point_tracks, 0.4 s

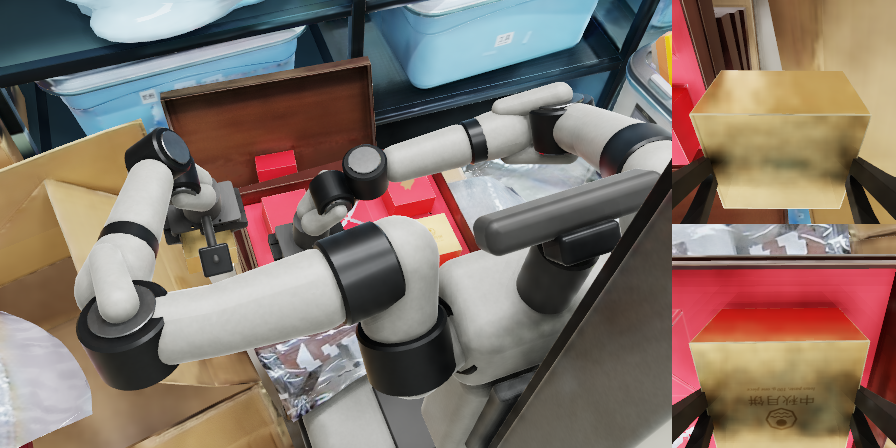R -45 69 1177, -6 57 82, -95 22 -23, 77. L -206 12 1110, -11 42 90, -95 22 -22, 76. Camera 1082, 0 -55 -84
0: (311.6, 224.9, 1.079)
1: (336.6, 258.7, 1.188)
2: (280.9, 272.5, 1.166)
10: (200.7, 197.0, 1.002)
11: (175.1, 238.6, 1.100)
12: (235.3, 224.9, 1.121)

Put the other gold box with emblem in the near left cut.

0: (309.8, 226.3, 1.084)
1: (334.5, 259.9, 1.193)
2: (280.0, 273.4, 1.172)
10: (200.8, 196.9, 1.002)
11: (176.1, 238.4, 1.100)
12: (234.3, 225.1, 1.121)
